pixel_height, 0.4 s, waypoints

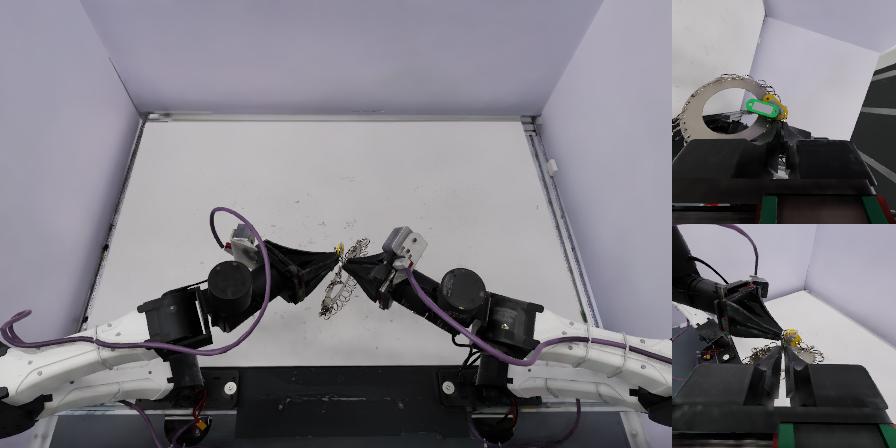R 26 647 314, -83 3 55, 55 -3 83, 2. L -12 640 323, 69 19 69, -2 -96 29, 3. Camera 946, 0 86 52, 100 0 0

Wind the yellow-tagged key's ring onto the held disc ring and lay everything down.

R354262301499497502498 L328258304509511499497
